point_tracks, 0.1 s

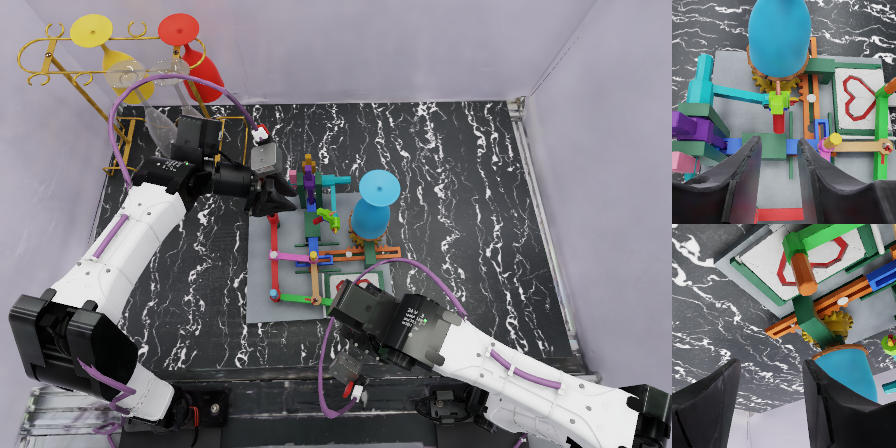R 83 150 677, -10 19 98, -85 -53 1, 45. L -84 -48 687, 92 10 37, 8 90 -43, 27. Camera 839, 1 -37 -93
0: (397.3, 306.2, 0.560)
1: (394.9, 313.6, 0.676)
2: (365.3, 295.0, 0.677)
10: (226.4, 190.2, 0.643)
11: (292.1, 209.6, 0.677)
12: (291.5, 188.1, 0.698)

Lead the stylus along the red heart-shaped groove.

done
